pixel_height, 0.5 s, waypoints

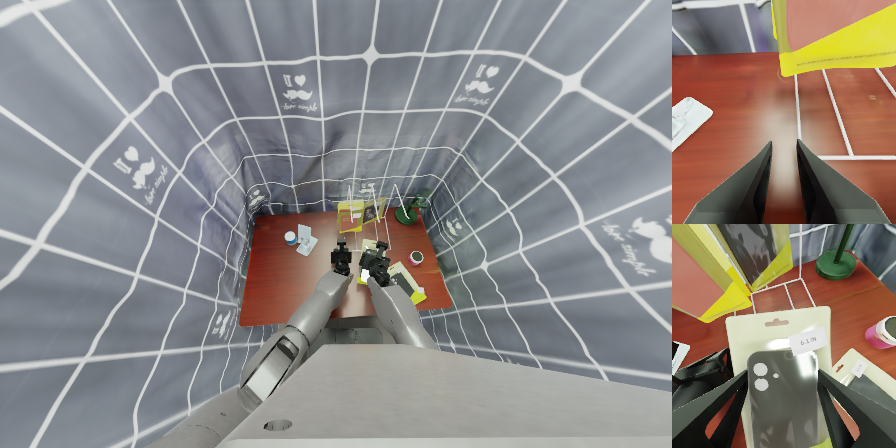R 171 829 303, 10 72 69, 96 11 -25, 76. L 23 936 389, -2 58 81, 100 1 2, 29. Base. Camera 973, 0 87 50, 100 0 0

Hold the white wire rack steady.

R377251189535487497488 L345247019501500499501 B500500500
